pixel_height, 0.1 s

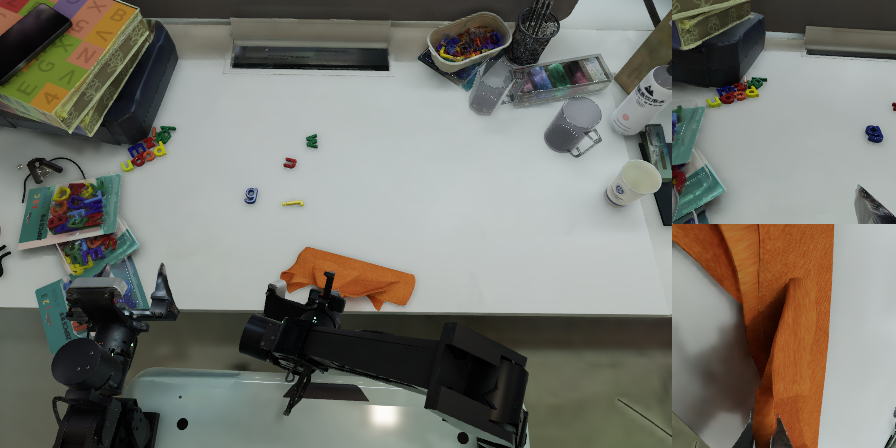R -3 831 210, 25 70 67, 20 -71 67, 9. L -327 744 230, 1 18 98, 100 -4 -1, 88. Camera 868, 0 92 39, 100 0 0

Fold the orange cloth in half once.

R331295037502501502491 L134271124
